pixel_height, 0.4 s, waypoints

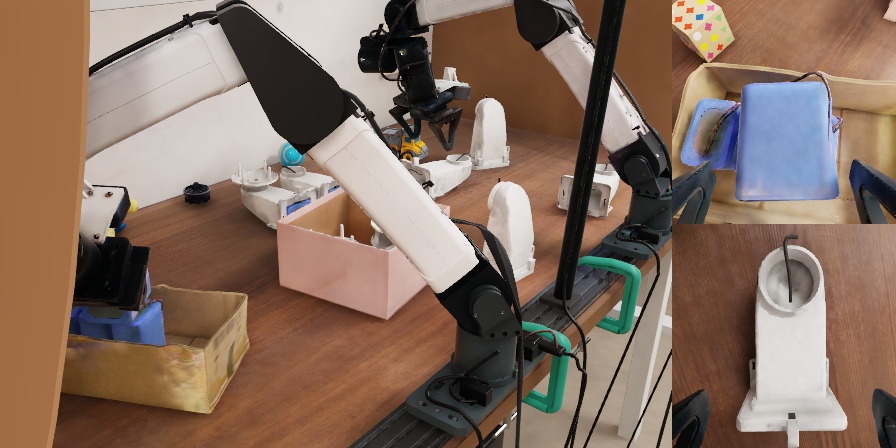R 177 371 1264, 26 95 16, 56 -2 -83, 91. L -257 364 661, 3 71 71, 100 4 -7, 79. Camera 480, 0 40 92, 100 1 0

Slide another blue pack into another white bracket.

R438161065501501501501 L108305099501500496487
